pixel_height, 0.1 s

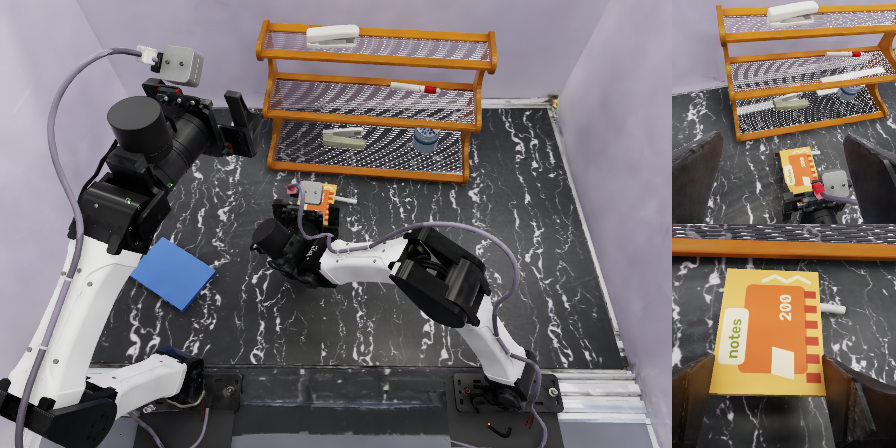R -66 867 548, 13 26 96, 99 -2 -13, 80. L -169 518 513, 35 11 93, 94 -12 -33, 92. Camera 946, -1 86 52, 100 2 0

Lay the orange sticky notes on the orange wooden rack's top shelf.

R312213080501501501478 L230111428500500500500
